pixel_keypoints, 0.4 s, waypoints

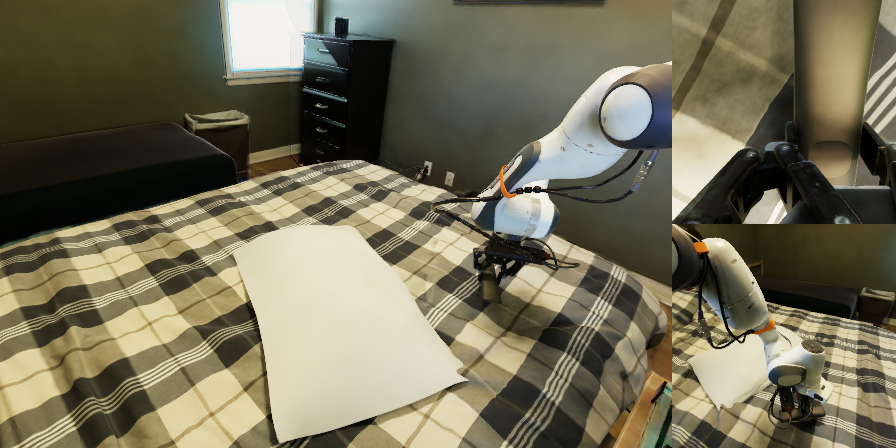R 456 164 1031, -8 85 53, -97 -20 17, 49. Camera 747, 6 -86 -51

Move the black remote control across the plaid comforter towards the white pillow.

R649531538644579537634576531
